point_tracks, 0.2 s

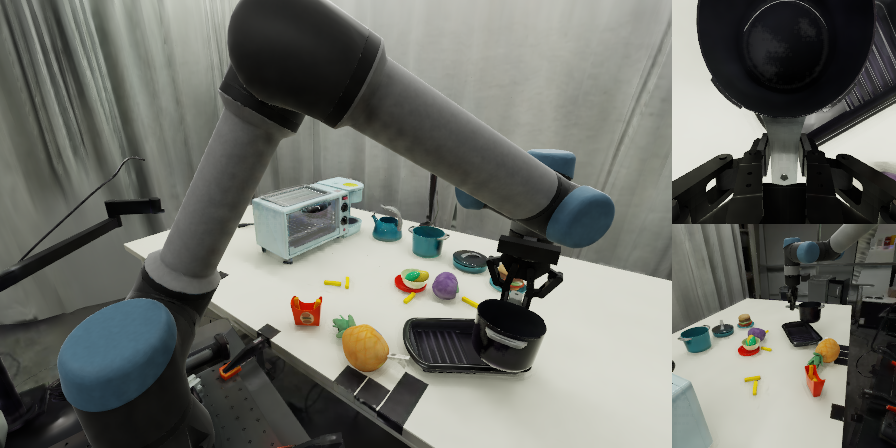R 373 157 627, 1 93 37, -82 -20 54, 25. Camera 509, -1 -93 -36
0: (528.1, 247.6, 0.583)
1: (527.8, 303.4, 0.615)
2: (503.3, 296.1, 0.639)

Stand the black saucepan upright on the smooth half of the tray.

0: (500.0, 237.1, 0.652)
1: (495.0, 285.4, 0.693)
2: (485.4, 283.8, 0.699)
